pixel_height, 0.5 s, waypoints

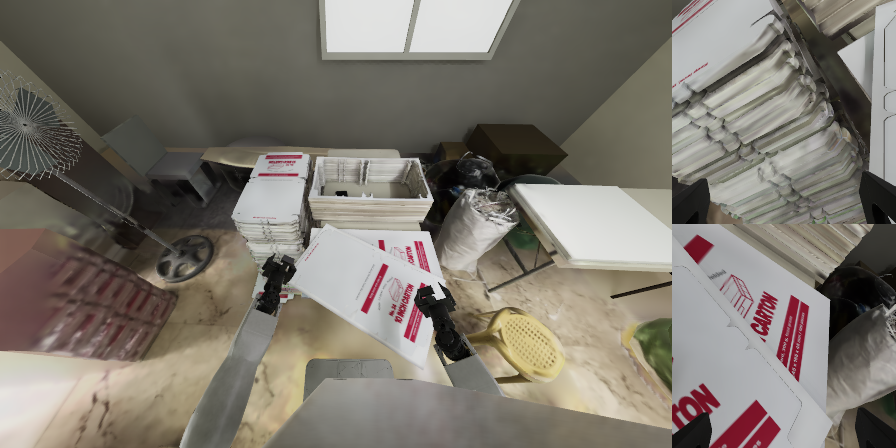R 349 727 232, 13 42 90, 83 -54 14, 76. L -234 728 358, -1 37 93, 83 52 -20, 76. Base. Camera 895, -1 80 60, 100 1 0

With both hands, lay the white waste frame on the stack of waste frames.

R432308156505492484493 L281265165511511515493 B500500500
